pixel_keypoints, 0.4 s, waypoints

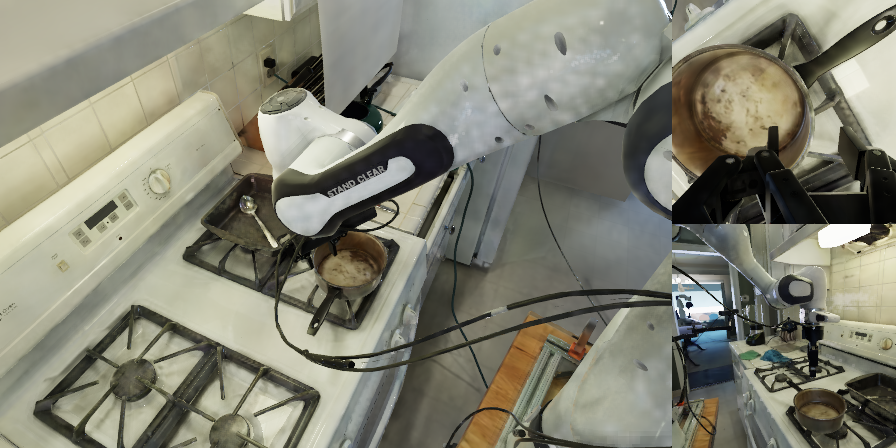R -28 63 831, 13 67 73, -85 45 -26, 50. Camera 783, 0 -70 -71

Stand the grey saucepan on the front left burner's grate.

R465488524493534524459559526
